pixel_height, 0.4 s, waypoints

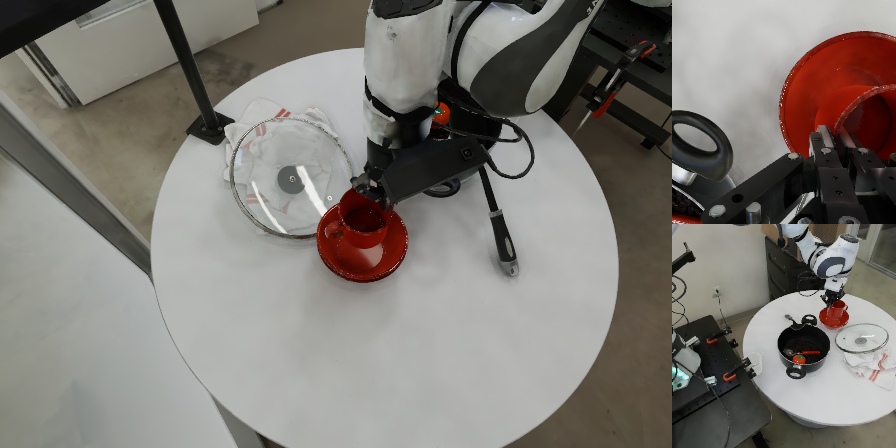R 81 609 342, 3 99 -13, -90 -3 -43, 7. Camera 758, 0 90 45, 100 1 0

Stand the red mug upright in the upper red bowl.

R389199168494497502493
